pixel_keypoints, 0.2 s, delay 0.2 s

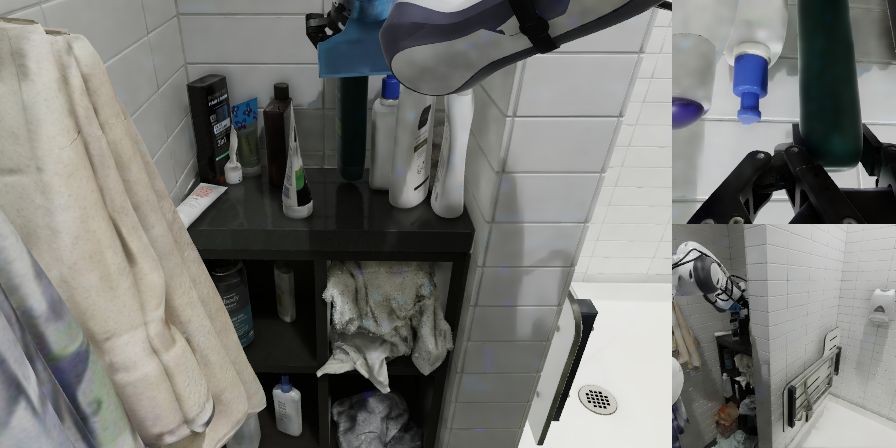R 25 -249 734, -5 11 99, -100 4 -6, 43. Camera 397, 0 -84 -54

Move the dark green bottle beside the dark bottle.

R508185490507249491491250492
